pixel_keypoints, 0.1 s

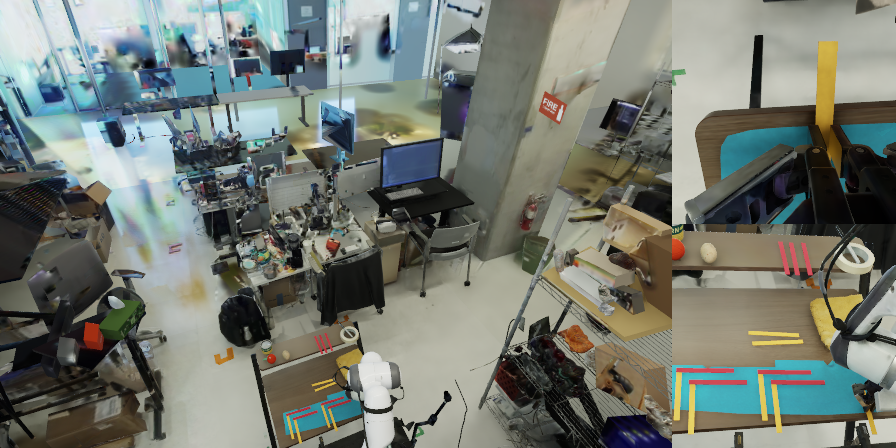R 201 1018 2070, 0 82 57, -94 19 -27, 11. Camera 2040, 0 -82 -57

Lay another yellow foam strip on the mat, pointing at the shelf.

R537754499537771498534772500
